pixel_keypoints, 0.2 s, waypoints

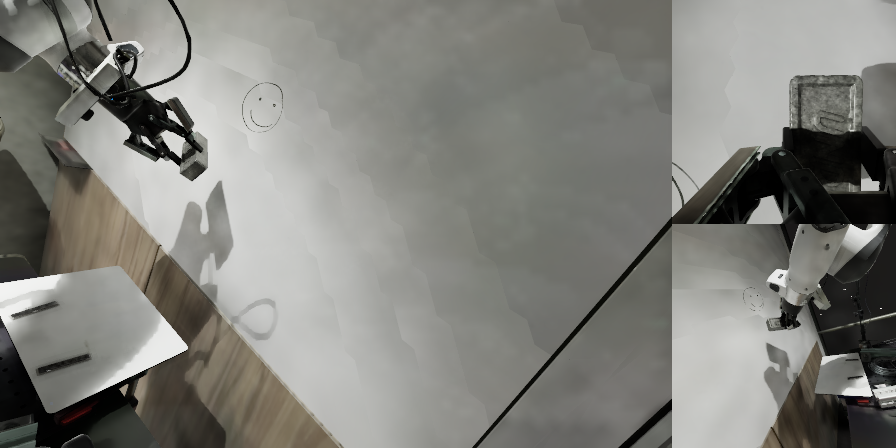R -313 -146 577, 57 63 53, -81 55 21, 50. Camera 522, 43 -87 -24

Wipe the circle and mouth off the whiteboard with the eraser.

R299302486366350516359367502
